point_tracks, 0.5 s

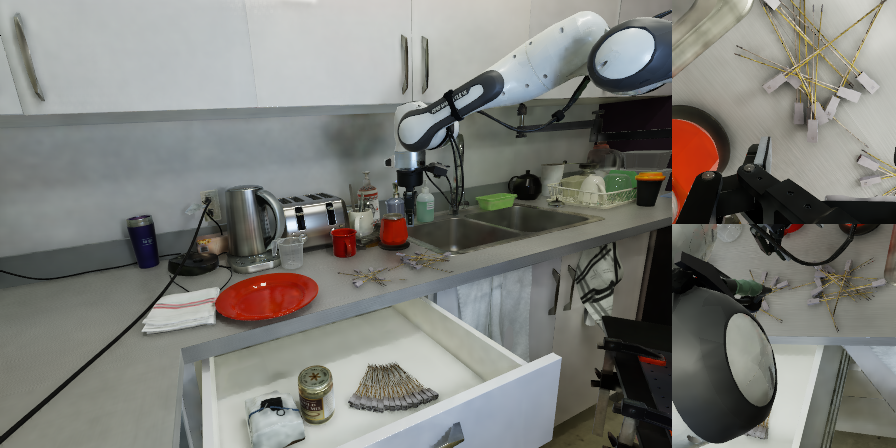R 227 -3 986, 7 97 24, -24 25 -94, 89. Camera 383, -7 -97 -24
0: (409.7, 183.7, 0.958)
1: (410.9, 218.8, 1.037)
2: (409.9, 227.5, 0.935)

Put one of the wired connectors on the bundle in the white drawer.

0: (411.1, 186.9, 0.968)
1: (414.6, 222.4, 1.033)
2: (408.4, 229.1, 0.960)
